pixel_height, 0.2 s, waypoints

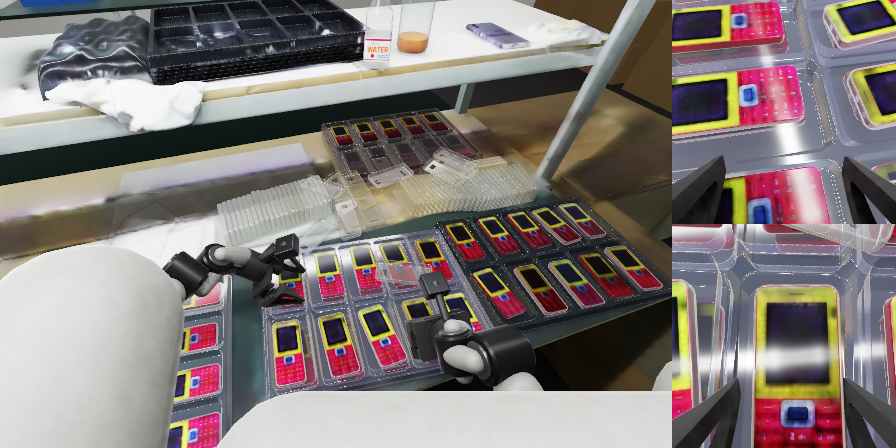R 175 615 308, -13 82 56, 97 0 23, 64. L -78 596 400, 77 64 4, 4 1 -100, 73. Base. Camera 652, 0 72 70, 100 0 0

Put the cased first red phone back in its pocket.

R425328041501500500501 L299285056499501500501 B501500500
